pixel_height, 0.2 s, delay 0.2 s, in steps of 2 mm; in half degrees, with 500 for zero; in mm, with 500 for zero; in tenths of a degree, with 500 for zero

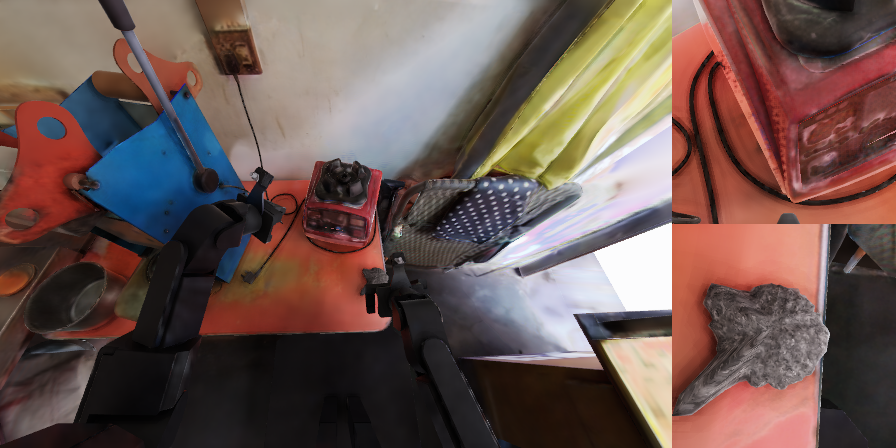R 139 562 133, -4 86 50, 100 0 10, 99. L -128 423 280, 46 64 62, 80 0 -60, 0. Base. Camera 1384, 0 86 50, 100 0 0

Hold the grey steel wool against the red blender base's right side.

R389288411 B514498501
